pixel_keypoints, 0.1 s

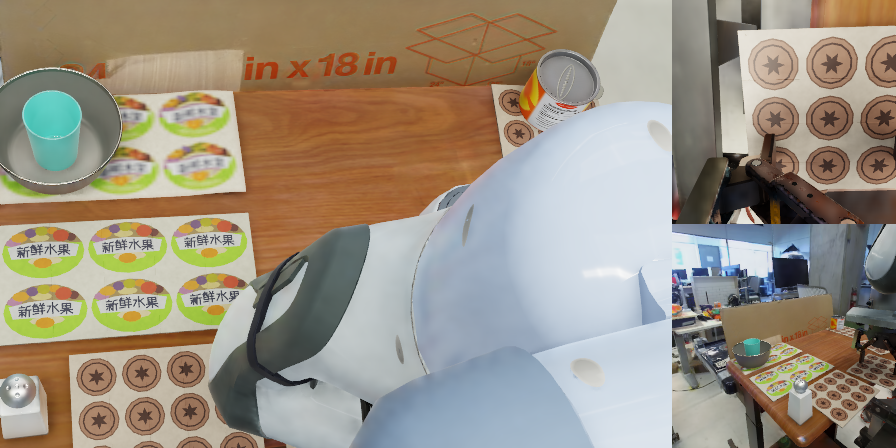R 29 158 902, -18 45 87, -21 -89 41, 85. Camera 861, 19 -43 -88

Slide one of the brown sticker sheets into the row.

R561706518546861514520695516
